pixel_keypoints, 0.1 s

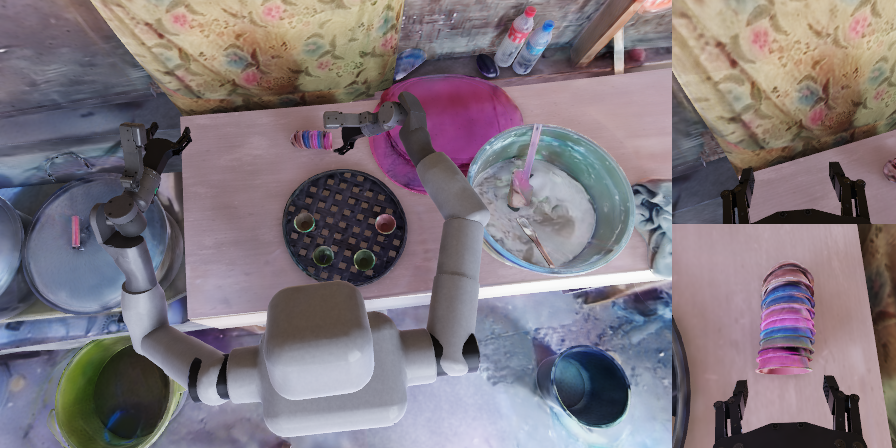R 1 -264 1209, -61 5 79, -6 -100 2, 72. L -398 -228 949, 14 -84 52, 99 15 -3, 72. Camera 1135, -1 -29 -96

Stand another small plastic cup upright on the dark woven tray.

R523362524497399520497352520
